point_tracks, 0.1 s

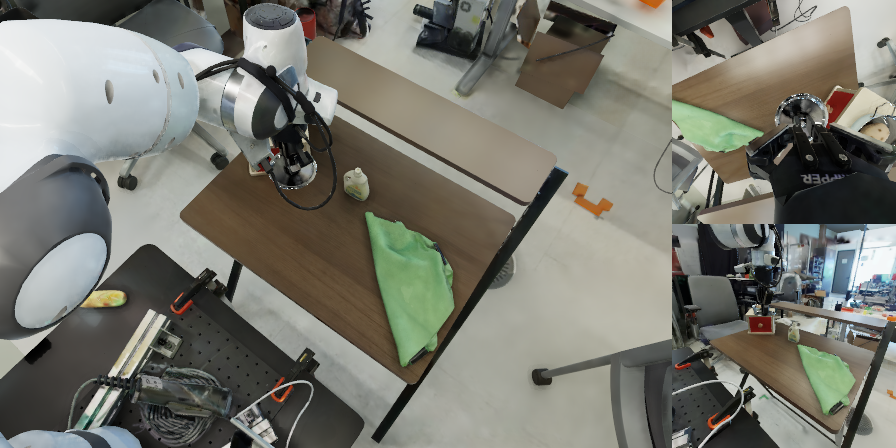R -88 -118 912, -1 46 89, -56 -74 38, 17. Camera 915, 0 -46 -89
0: (286.4, 125.1, 0.806)
1: (296.5, 171.1, 0.905)
2: (286.7, 158.2, 0.919)

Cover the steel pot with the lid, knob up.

0: (275.7, 85.5, 0.796)
1: (284.8, 133.3, 0.898)
2: (280.8, 126.1, 0.906)
